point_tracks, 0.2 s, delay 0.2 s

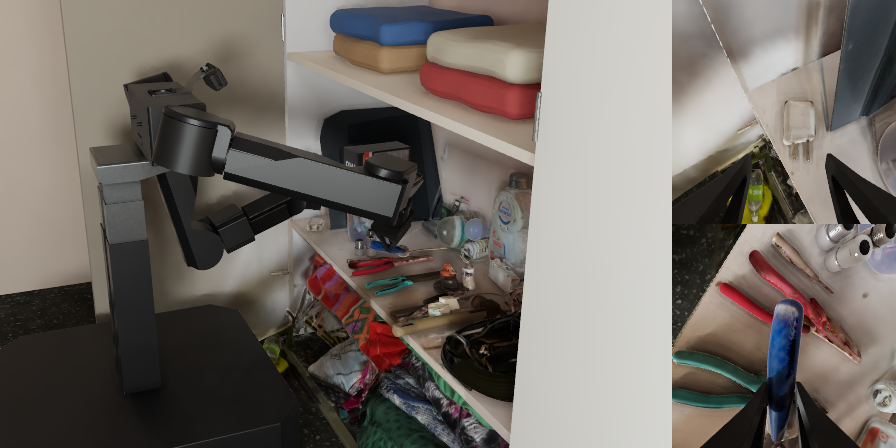R 132 51 1932, -1 71 70, 54 -59 60, 21. L -85 -50 2216, 11 35 93, 99 3 -13, 58. Camera 802, 0 -94 -34
0: (393.9, 208.9, 1.847)
1: (386.6, 250.2, 1.919)
2: (395.2, 239.9, 1.944)
10: (298.8, 189.1, 2.104)
11: (319.3, 206.3, 2.211)
12: (291.6, 205.5, 2.221)

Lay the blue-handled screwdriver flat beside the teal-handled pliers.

0: (398.4, 209.8, 1.870)
1: (388.5, 251.4, 1.936)
2: (390.8, 246.7, 1.951)
10: (298.9, 189.1, 2.104)
11: (319.5, 206.3, 2.211)
12: (291.4, 205.5, 2.221)
